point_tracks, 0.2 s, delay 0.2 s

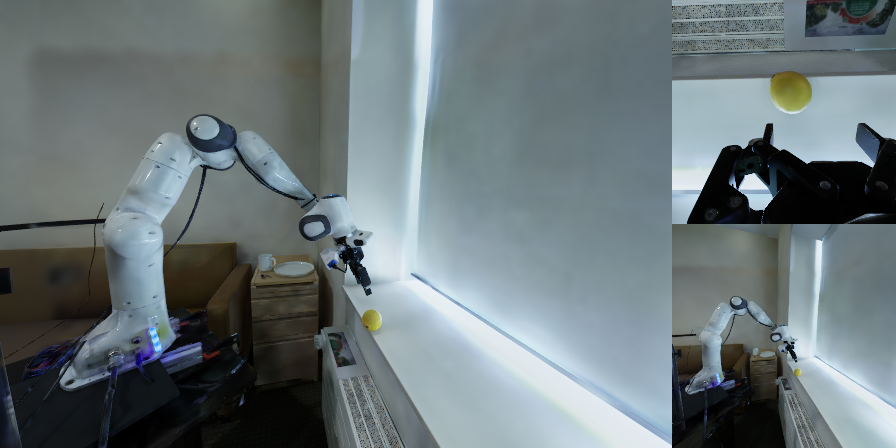R 101 227 753, 34 92 20, -21 -13 97, 89. Camera 835, 0 -99 -13
0: (353.7, 258.4, 0.729)
1: (370.3, 296.0, 0.700)
2: (359.9, 282.7, 0.806)

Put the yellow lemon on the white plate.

0: (352.1, 262.3, 0.719)
1: (368.5, 300.8, 0.690)
2: (357.9, 286.7, 0.795)
